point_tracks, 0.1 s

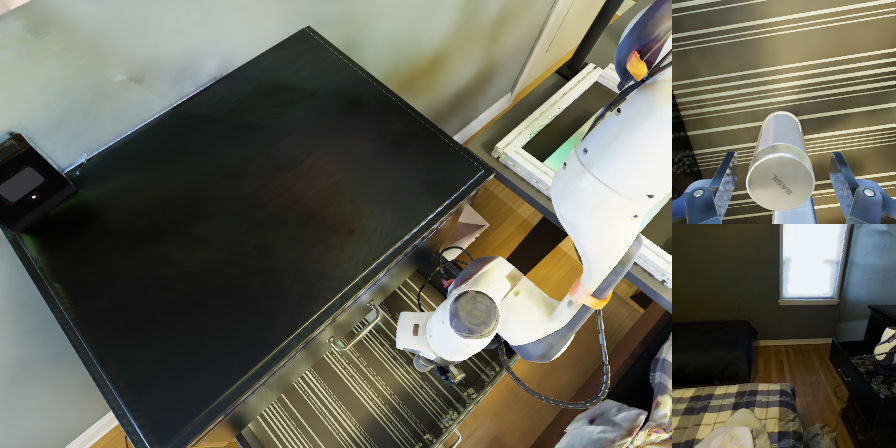R 193 281 913, 0 45 89, -55 -75 37, 71. Camera 616, -1 -45 -89
0: (439.5, 345.6, 0.806)
1: (440.9, 375.3, 0.896)
2: (413.9, 338.6, 0.930)

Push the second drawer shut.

0: (453.9, 339.2, 0.736)
1: (451.5, 369.7, 0.830)
2: (422.1, 330.3, 0.860)
